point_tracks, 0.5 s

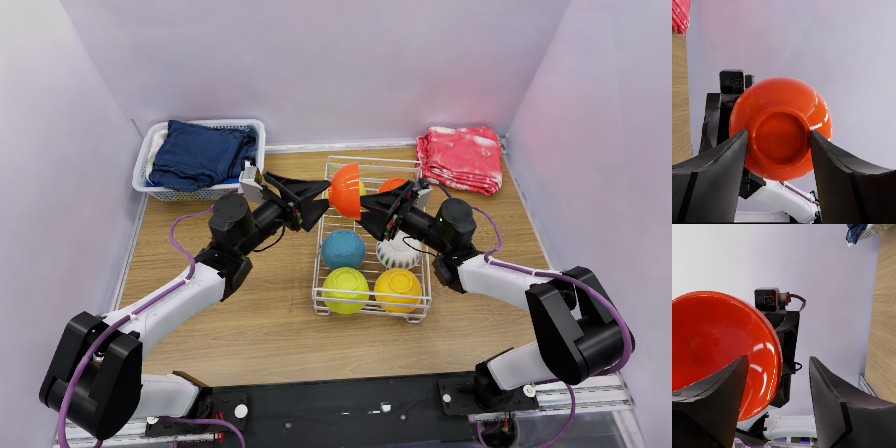R 49 -36 785, -82 -50 26, -9 57 82, 50. L -25 -61 745, 69 -62 37, -8 -58 -81, 52. Camera 896, 0 -56 -83
0: (411.1, 236.7, 0.754)
1: (362.4, 196.0, 0.756)
2: (357.7, 216.6, 0.814)
10: (277.1, 231.3, 0.700)
11: (321.3, 180.3, 0.715)
12: (325.1, 204.1, 0.774)

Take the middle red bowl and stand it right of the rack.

0: (411.1, 236.4, 0.755)
1: (362.8, 195.4, 0.759)
2: (358.5, 215.8, 0.817)
10: (277.1, 231.3, 0.700)
11: (322.4, 187.4, 0.732)
12: (324.0, 197.6, 0.757)
